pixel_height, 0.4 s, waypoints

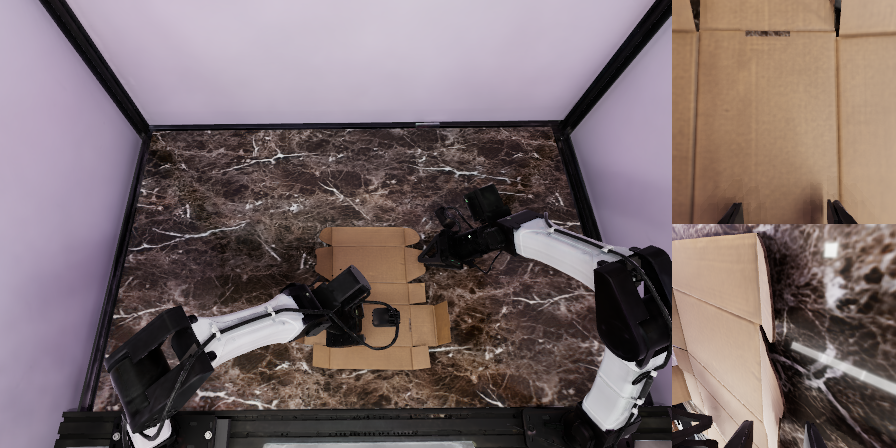R 203 877 315, -67 74 -3, 74 67 -4, 29. L 46 883 163, 47 88 -2, 1 -3 -100, 43. Camera 908, -1 91 42, 100 1 0

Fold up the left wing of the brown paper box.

R421262013500499499499 L361329003503502498501
